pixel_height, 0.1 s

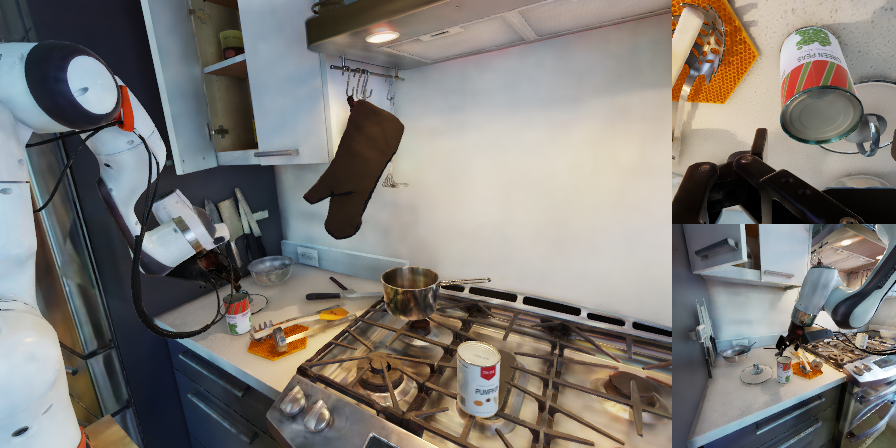R -363 406 913, 18 90 39, -90 -1 43, 88. Camera 562, -2 25 97, 100 8 0

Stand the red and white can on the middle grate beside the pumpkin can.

R228289150499500499500
